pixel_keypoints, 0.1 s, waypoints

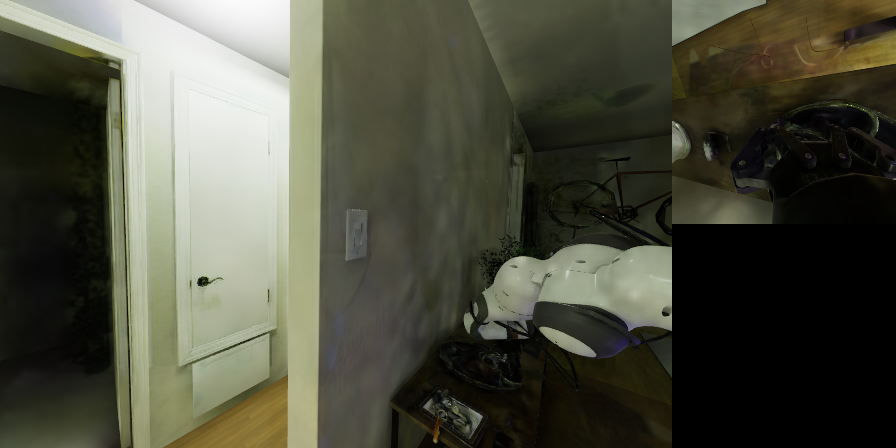R 652 538 839, 29 94 15, -76 33 -57, 63. Camera 612, 2 -100 -5

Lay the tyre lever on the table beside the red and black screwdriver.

R671681500680714496674734504
